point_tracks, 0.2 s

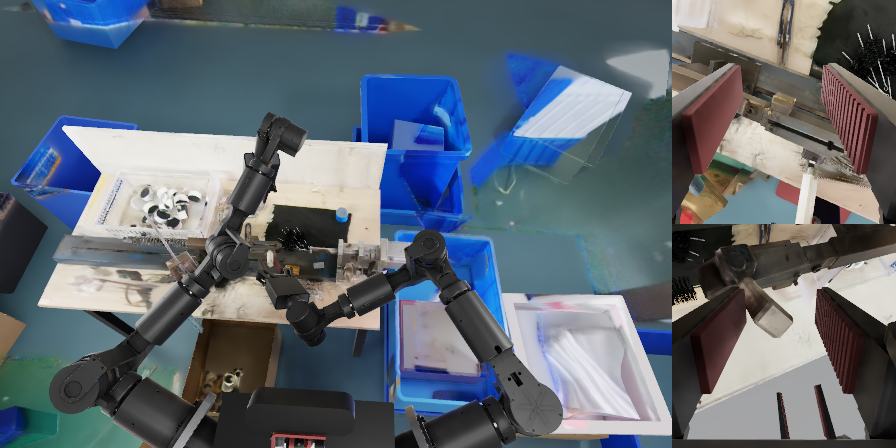R -213 121 1211, -45 -39 80, -87 0 -49, 43. L -259 -78 1240, -27 45 85, 94 -9 34, 48. Camera 1320, 2 -53 -85
0: (280.7, 282.6, 1.114)
1: (277.5, 262.3, 1.226)
2: (258.2, 263.3, 1.196)
10: (258.8, 178.7, 1.138)
11: (265.8, 198.7, 1.251)
12: (244.3, 200.2, 1.228)

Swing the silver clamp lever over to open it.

0: (273.2, 282.1, 1.113)
1: (270.4, 259.1, 1.220)
2: (251.4, 265.4, 1.198)
10: (258.8, 178.7, 1.138)
11: (265.7, 198.7, 1.251)
12: (244.4, 200.2, 1.228)
